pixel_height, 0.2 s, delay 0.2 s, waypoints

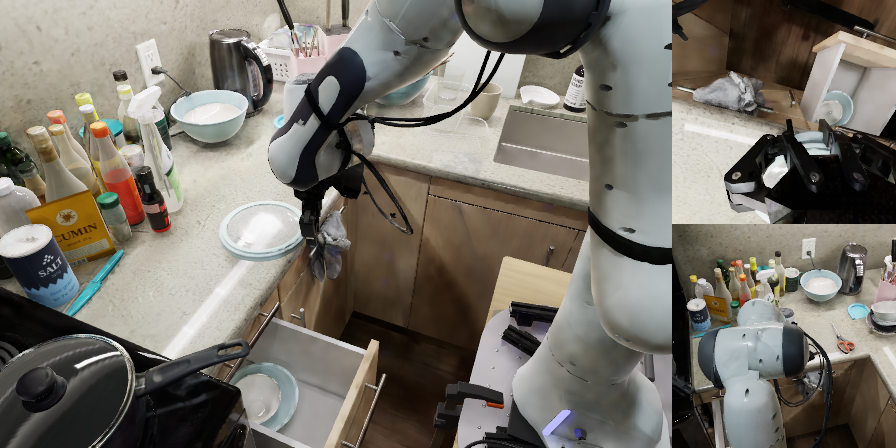R -49 639 719, 0 100 0, -12 0 -99, 41. Camera 674, 0 65 76, 100 0 0

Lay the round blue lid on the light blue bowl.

R316232042501499500461
